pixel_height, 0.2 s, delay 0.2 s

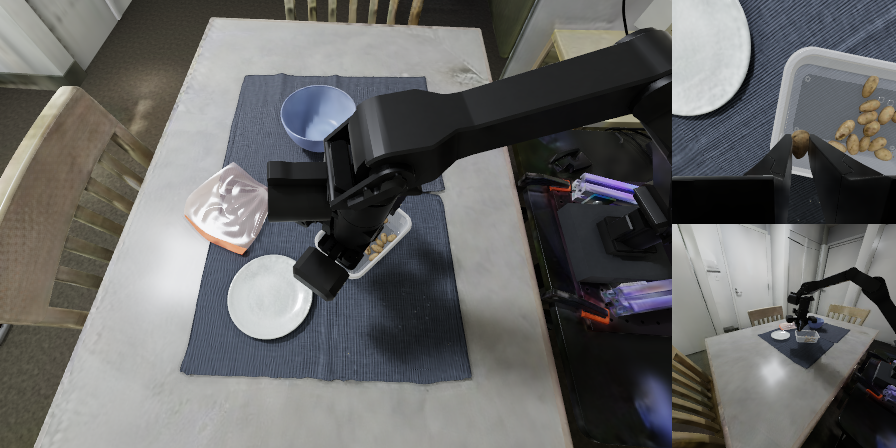R 14 444 174, -11 99 2, 58 5 82, 10. Camera 527, 0 90 44, 100 0 0

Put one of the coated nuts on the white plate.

R289272088507462532499
